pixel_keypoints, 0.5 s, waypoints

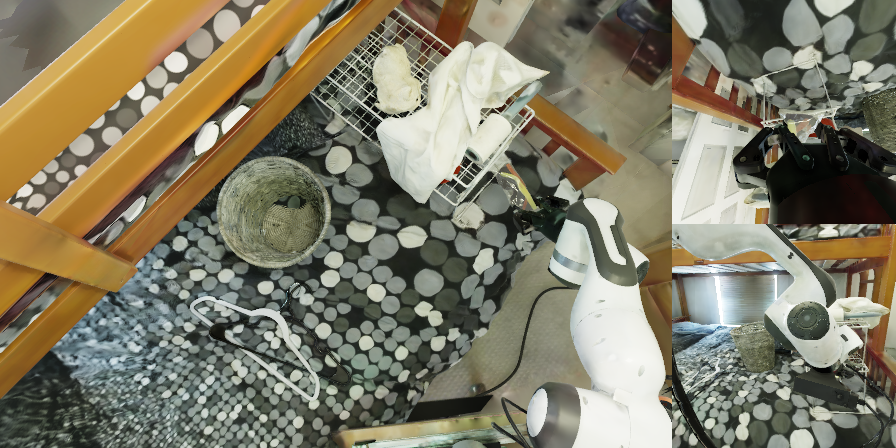R 474 -53 1239, -36 -45 82, -87 47 -12, 48. Camera 1411, 0 -25 -97

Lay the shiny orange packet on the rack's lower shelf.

R685434522659402516650409520
